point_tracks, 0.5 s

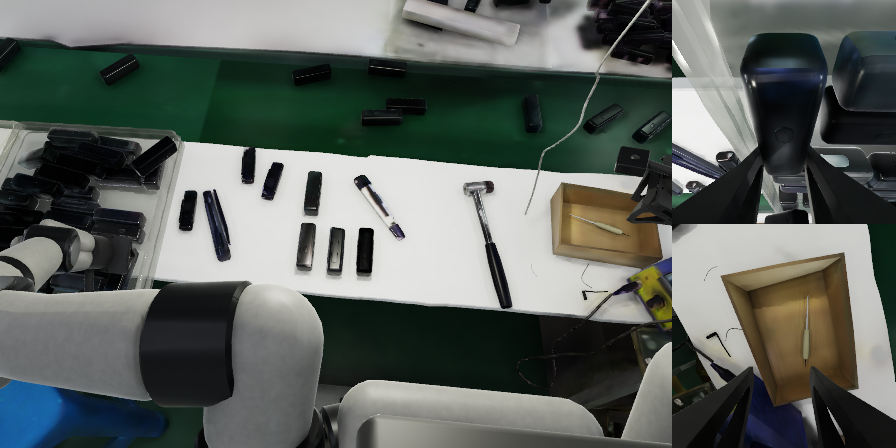R 534 -28 821, -18 35 92, 42 -82 39, 45. L -406 60 889, 5 11 99, -99 -10 6, 31. Camera 878, 0 -45 -90
0: (697.5, 178.2, 0.711)
1: (633.8, 222.9, 0.809)
2: (639.8, 193.7, 0.834)
10: (88.3, 251.7, 0.770)
11: (111.9, 253.7, 0.891)
12: (137.6, 256.4, 0.888)

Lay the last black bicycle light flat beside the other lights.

0: (697.7, 178.2, 0.711)
1: (633.9, 223.0, 0.809)
2: (640.0, 193.4, 0.834)
10: (71.9, 240.8, 0.734)
11: (101.6, 243.4, 0.854)
12: (121.6, 245.3, 0.852)
